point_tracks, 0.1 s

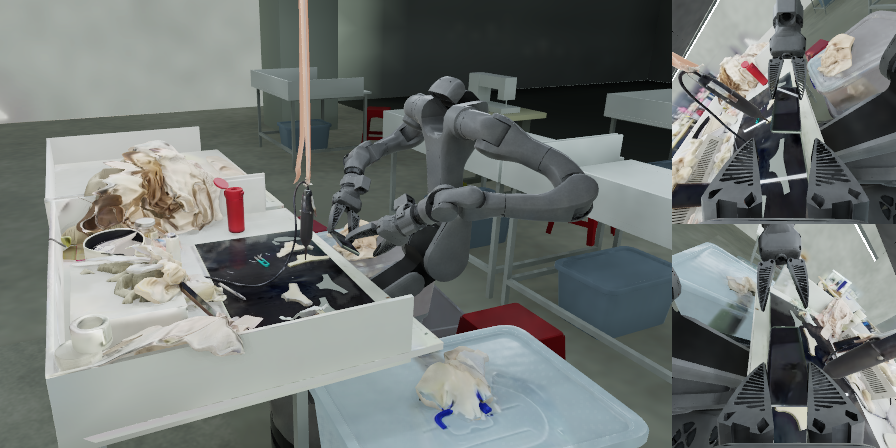R 18 36 1955, -18 82 -55, -80 -45 -40, 75. L 81 65 1809, -63 37 69, 77 45 46, 101. Camera 803, 0 -94 -34
0: (347.4, 205.8, 2.021)
1: (352.7, 240.9, 1.974)
2: (330.0, 228.4, 1.936)
10: (389.5, 231.2, 1.727)
11: (377.0, 253.7, 1.837)
12: (347.4, 236.5, 1.781)

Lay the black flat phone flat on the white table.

0: (345.7, 202.8, 2.048)
1: (345.6, 234.6, 1.992)
2: (332.6, 227.6, 1.972)
10: (392.8, 228.9, 1.715)
11: (380.7, 251.7, 1.827)
12: (349.9, 234.5, 1.769)
